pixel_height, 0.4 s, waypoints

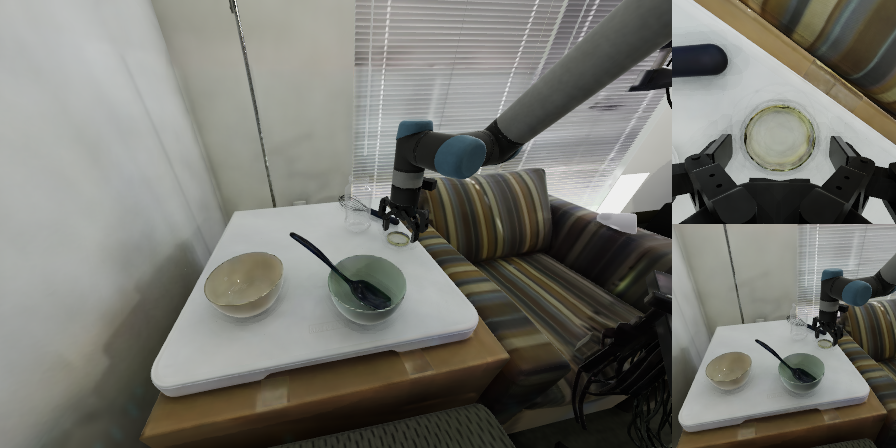R 179 350 522, 0 100 0, 68 -1 -73, 85. Camera 373, -1 51 86, 100 2 0

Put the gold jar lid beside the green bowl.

R399236014500500500500
